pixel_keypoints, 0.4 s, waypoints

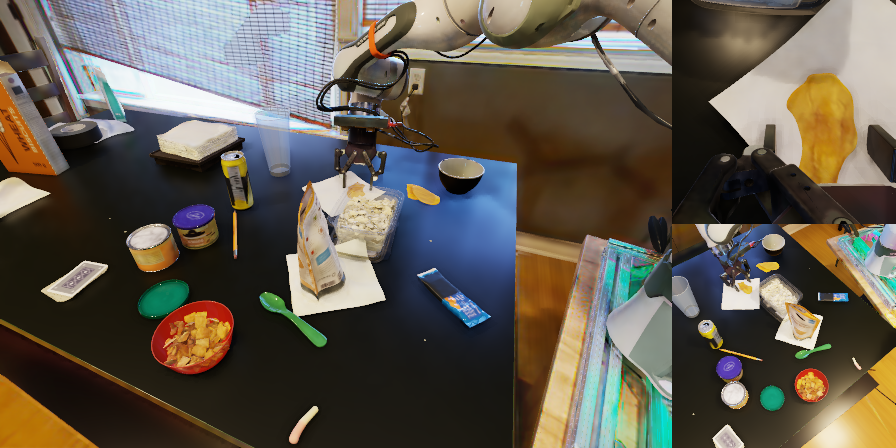R 57 -101 922, -9 99 12, -97 -11 20, 69. Camera 479, -3 -80 -59

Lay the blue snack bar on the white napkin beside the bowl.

R530336415545411422507406420
